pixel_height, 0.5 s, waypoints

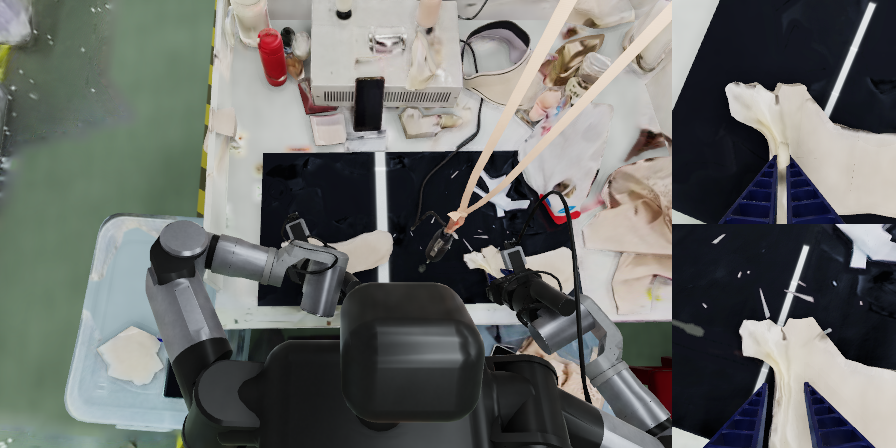R 382 1181 238, -19 81 55, 95 0 33, 32. L -68 1170 272, -17 90 40, 91 -1 41, 9. Camera 1224, 0 96 29, 100 0 0

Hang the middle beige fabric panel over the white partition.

R496273043500500500501 L296218217504523490491
